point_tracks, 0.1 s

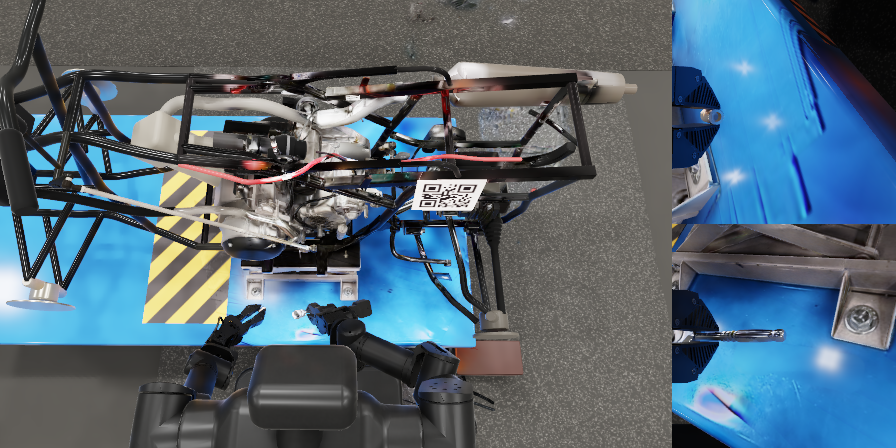R -82 290 1532, -39 4 92, 20 98 4, 10. L -261 297 1599, 47 -28 84, -76 -62 22, 14. Camera 1626, 0 -33 -94
0: (324.5, 317.7, 1.421)
1: (310.3, 307.9, 1.531)
2: (312.1, 316.7, 1.532)
10: (237.3, 326.7, 1.498)
11: (256.2, 307.3, 1.602)
12: (263.5, 313.9, 1.595)

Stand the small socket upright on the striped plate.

0: (324.6, 317.6, 1.421)
1: (310.6, 309.3, 1.531)
2: (311.9, 315.2, 1.532)
10: (237.4, 326.8, 1.497)
11: (257.8, 308.8, 1.601)
12: (262.0, 312.6, 1.596)
